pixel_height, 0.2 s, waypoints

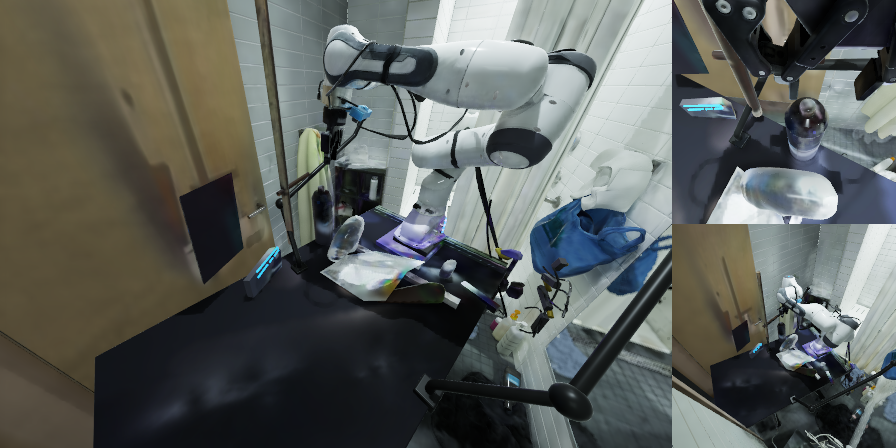R -18 216 740, -10 99 0, 33 3 94, 54. Camera 568, 0 55 84, 100 0 0

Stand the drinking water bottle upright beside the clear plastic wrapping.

R329167325505506503501
